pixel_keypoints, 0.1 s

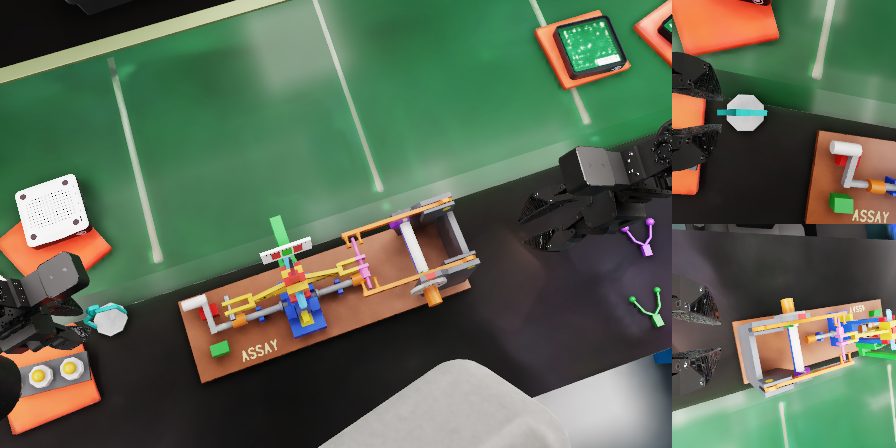R 264 9 974, -49 33 81, -16 -94 29, 23. L -387 148 1075, 23 17 96, 46 85 -26, 24. Camera 1142, 0 -29 -96

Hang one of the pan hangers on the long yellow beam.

R759463500694534499687485501 L198641504254667503242624504
